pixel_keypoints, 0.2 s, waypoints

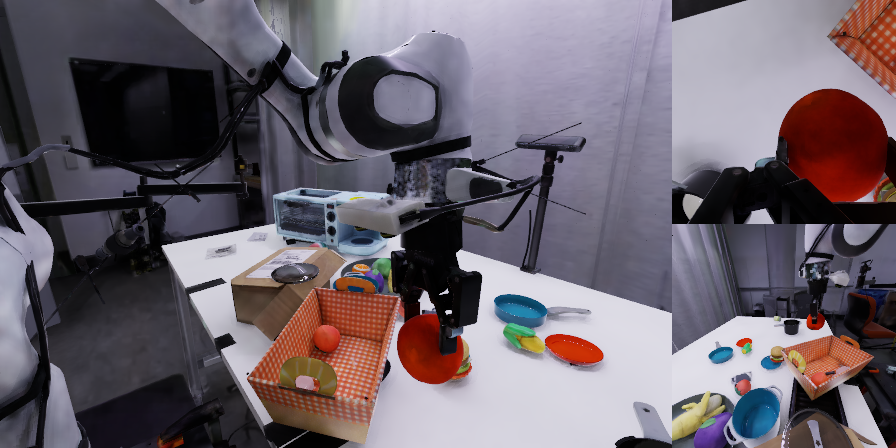R 117 141 417, 2 99 13, -38 -11 92, 67. Camera 446, -4 -96 -27

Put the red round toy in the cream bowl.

R650538440660698496630670411
